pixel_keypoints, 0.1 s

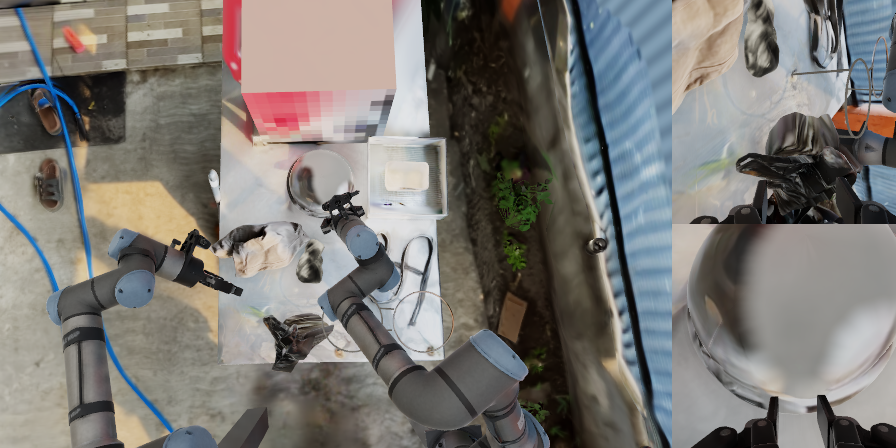R 3 -32 1465, -21 -26 94, 89 -44 8, 32. L -268 173 1264, 71 42 57, 59 11 -80, 53. Camera 1468, 0 -17 -99

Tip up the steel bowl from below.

R508487503491480502506468502 L369541494414562506404560492
